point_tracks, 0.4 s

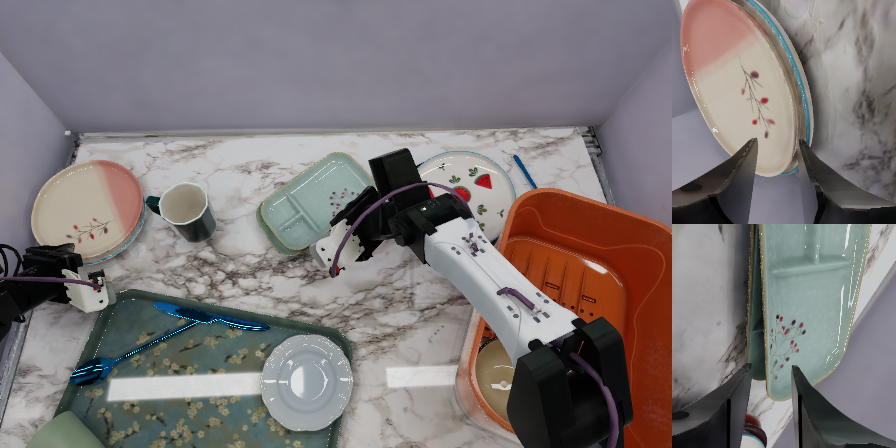R 30 -15 784, -57 8 81, -52 -80 -29, 31. L -468 59 778, 29 -33 90, 1 94 34, 32. Camera 772, 0 -45 -89
0: (399.3, 208.2, 0.686)
1: (360.1, 227.0, 0.791)
2: (345.6, 204.1, 0.776)
10: (8.4, 288.0, 0.670)
11: (76.5, 270.3, 0.787)
12: (70.3, 243.6, 0.769)

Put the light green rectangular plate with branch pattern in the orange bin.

0: (397.1, 206.8, 0.690)
1: (358.2, 224.7, 0.796)
2: (343.8, 201.9, 0.780)
10: (8.5, 288.1, 0.670)
11: (76.6, 270.2, 0.787)
12: (70.4, 243.9, 0.769)
